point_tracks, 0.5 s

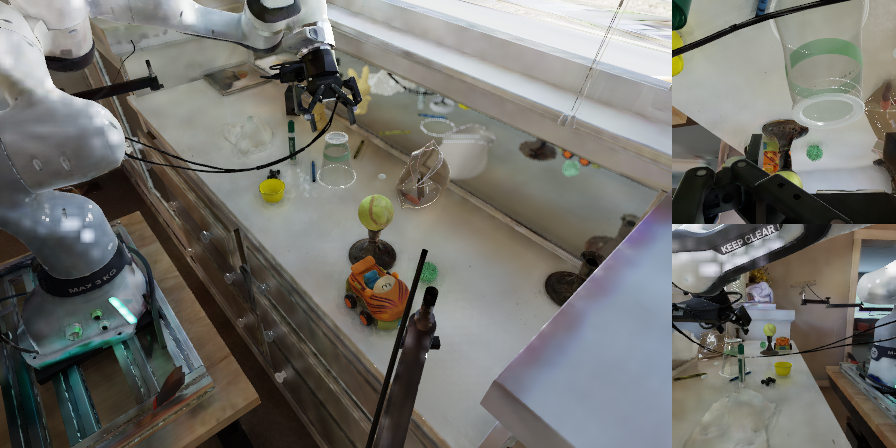R -3 -214 886, 22 97 6, 93 -23 27, 88. Camera 587, 0 -73 -69
0: (322.4, 75.2, 0.879)
1: (311.5, 132.5, 0.871)
2: (356.6, 124.6, 0.901)

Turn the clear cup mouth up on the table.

0: (324.7, 88.6, 0.900)
1: (319.2, 144.1, 0.894)
2: (355.6, 136.4, 0.917)
